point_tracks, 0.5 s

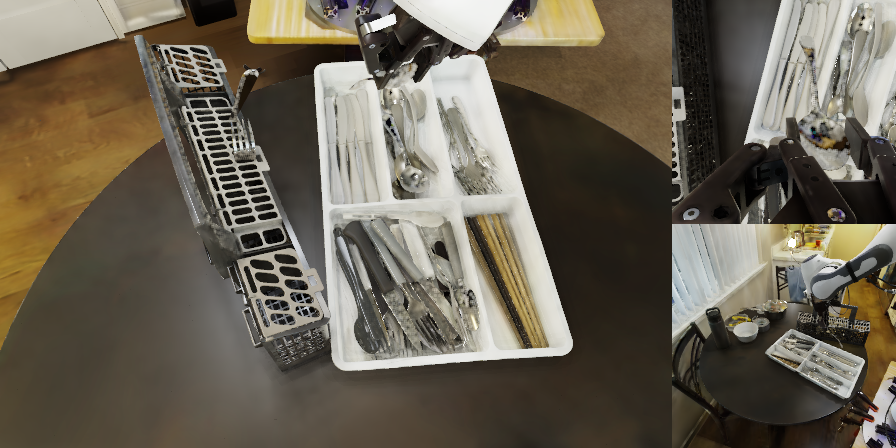R 68 -161 458, -19 19 96, 94 -25 23, 38. Camera 569, -1 -46 -89
0: (449.1, -6.8, 0.343)
1: (374.5, 77.5, 0.452)
2: (424.1, 68.0, 0.465)

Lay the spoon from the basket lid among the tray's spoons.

0: (459.2, 67.3, 0.401)
1: (406.5, 91.5, 0.517)
2: (422.1, 88.7, 0.520)
